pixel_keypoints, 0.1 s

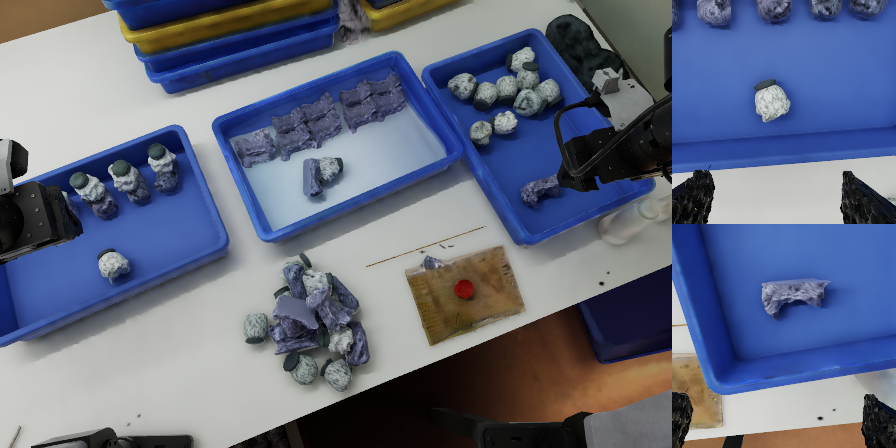R 356 -71 593, -4 21 98, 98 -19 8, 86. L -355 14 532, -3 15 99, 94 -34 8, 63. Camera 702, 0 -35 -94

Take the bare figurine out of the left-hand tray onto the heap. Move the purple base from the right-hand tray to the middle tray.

R804356557714428543777404544 L156492557255502545196542540
